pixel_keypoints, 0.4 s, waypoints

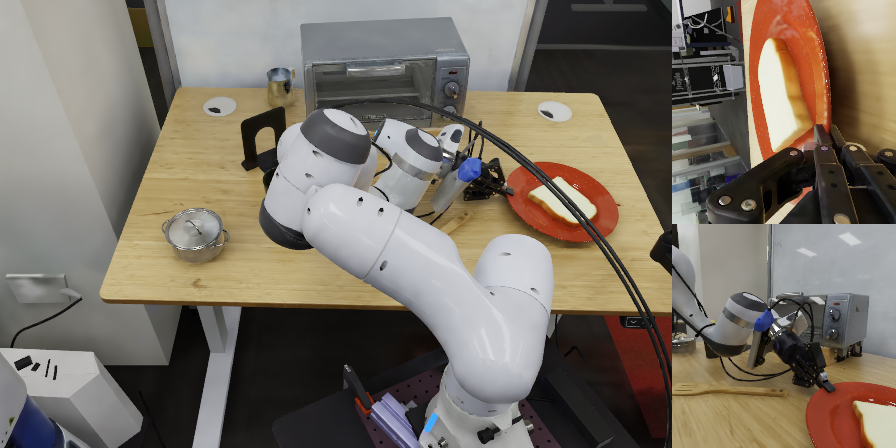R 395 -73 1337, 89 36 27, -44 58 68, 5. Camera 969, 0 -68 -73

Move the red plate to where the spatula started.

R625424502669454508664461504
